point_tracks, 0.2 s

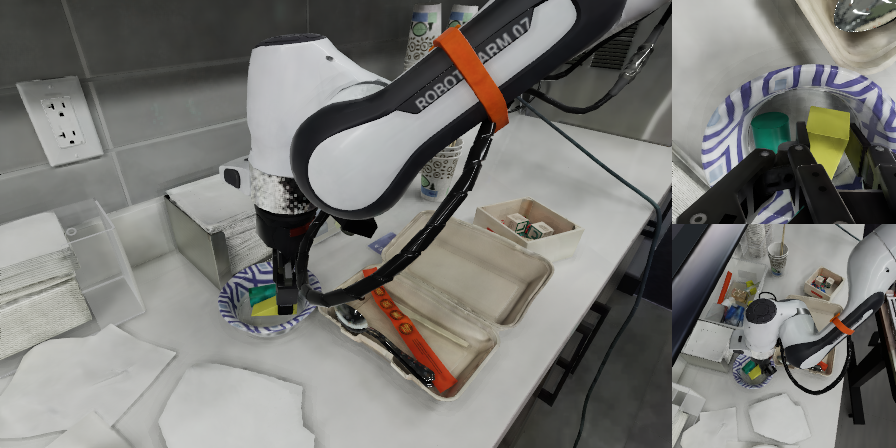R -75 109 550, -9 84 54, 16 55 -82, 32. Camera 431, 1 -84 -54
0: (286.2, 230.6, 0.486)
1: (284.0, 286.5, 0.572)
2: (285.7, 311.7, 0.529)

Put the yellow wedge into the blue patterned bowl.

0: (287.5, 231.9, 0.489)
1: (284.1, 295.4, 0.561)
2: (284.6, 305.0, 0.544)
